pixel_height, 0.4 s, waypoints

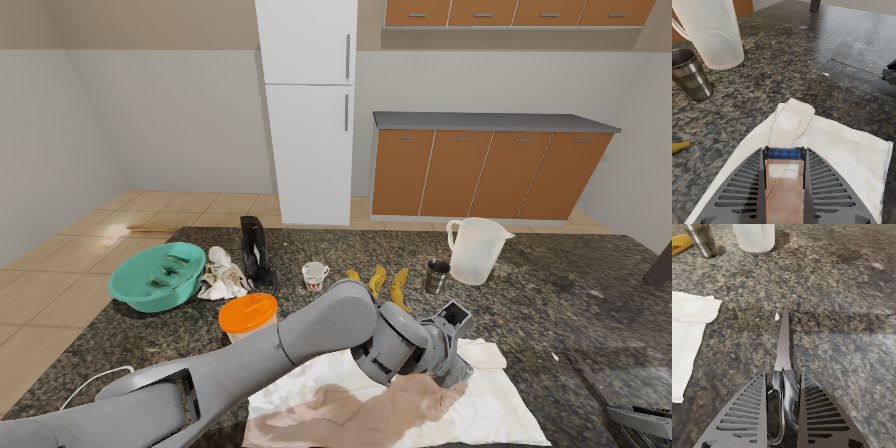R 548 566 231, -4 83 55, 100 0 8, 43. L 261 563 335, 57 74 36, 54 0 -84, 53. Base. Camera 612, 0 54 84, 100 0 0

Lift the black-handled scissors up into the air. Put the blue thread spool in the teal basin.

R634412058500500500457 L458356062500501500491 B500500500
